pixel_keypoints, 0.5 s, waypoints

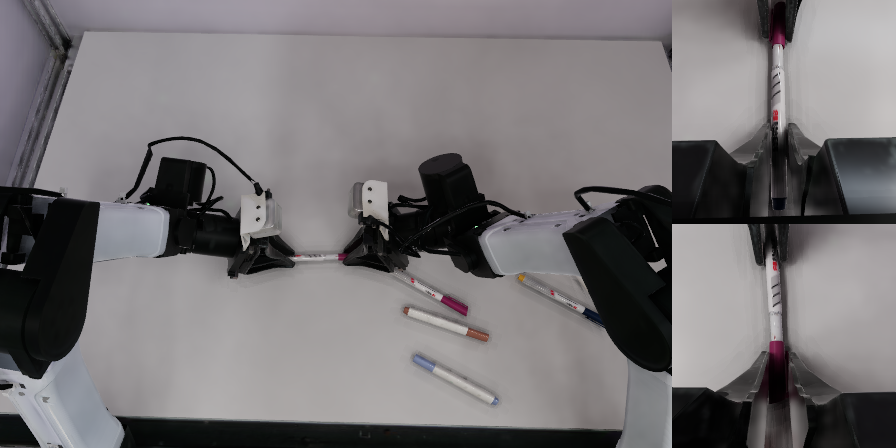R 23 43 835, -91 15 37, 2 -90 43, 13. L -74 46 834, 92 14 37, 4 89 -45, 9. Camera 780, 0 -46 -89

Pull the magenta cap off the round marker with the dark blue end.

R606517499528552503528533497 L358520497437553503438535499
